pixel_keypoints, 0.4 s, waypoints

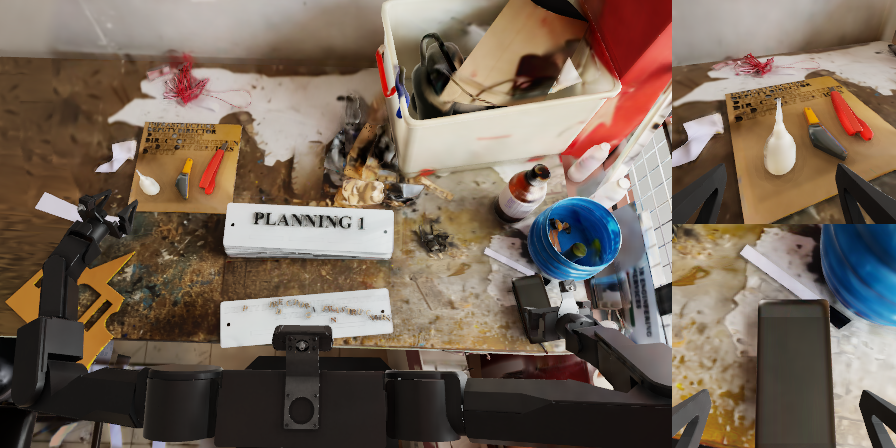R 499 202 1128, -10 -22 97, 99 -13 7, 99. L -548 -64 1211, 35 -74 57, 93 35 -12, 75. Camera 1234, 1 -37 -93

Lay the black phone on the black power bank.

R737654489682627489732615490 L258516501305473500270452500
